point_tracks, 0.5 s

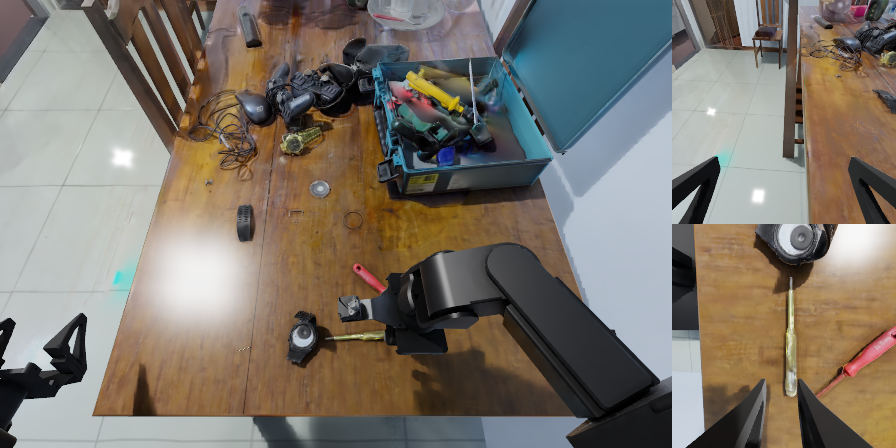R 81 157 516, -26 51 82, -5 -85 52, 24. L -414 143 491, -6 -64 76, 100 -7 2, 99. Base. Camera 611, 0 -49 -87
0: (429.0, 303.1, 0.418)
1: (392.4, 344.8, 0.504)
2: (388.4, 314.7, 0.527)
10: (-18.1, 415.0, 0.399)
11: (86.0, 321.9, 0.492)
12: (0.6, 327.9, 0.490)
base: (0.000, 0.000, 0.000)

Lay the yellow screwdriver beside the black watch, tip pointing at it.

0: (439.2, 296.8, 0.406)
1: (398.9, 339.0, 0.494)
2: (394.7, 307.0, 0.517)
